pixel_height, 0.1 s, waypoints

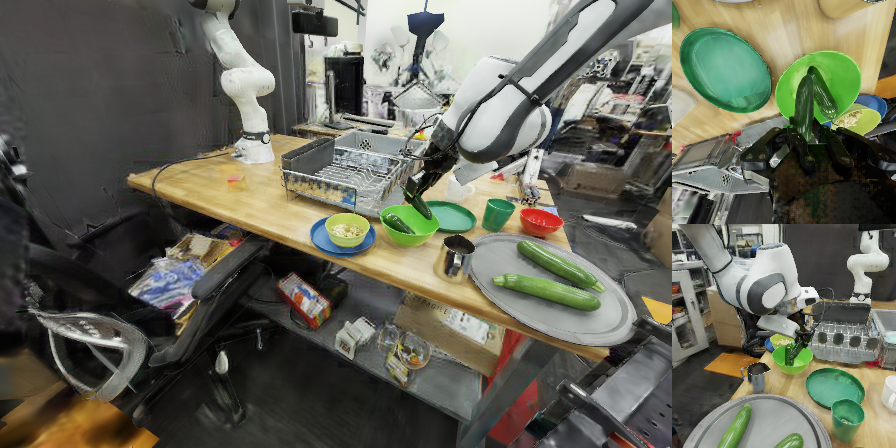R 220 316 635, -22 93 29, -78 1 -62, 32. Camera 436, 1 54 84, 100 -2 0

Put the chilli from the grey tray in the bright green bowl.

R409213068501508501499
